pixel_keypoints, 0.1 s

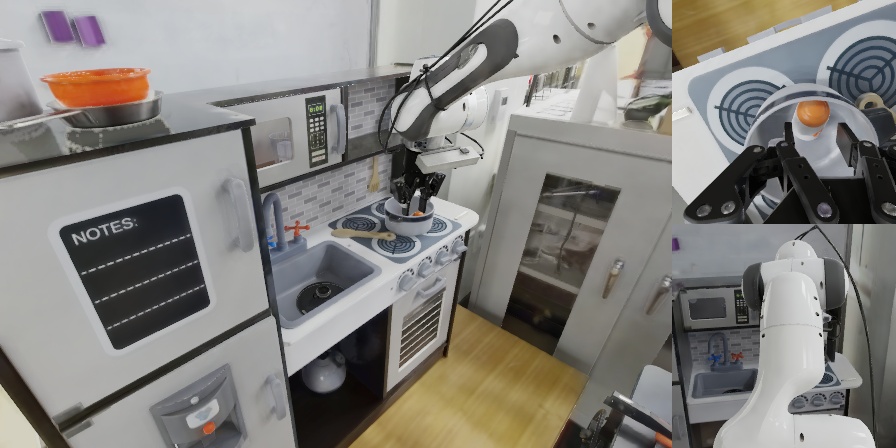R 192 -35 870, 0 84 54, -93 20 -32, 44. Camera 458, -3 -87 -49

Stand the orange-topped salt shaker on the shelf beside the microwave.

R585419500587482501568490504
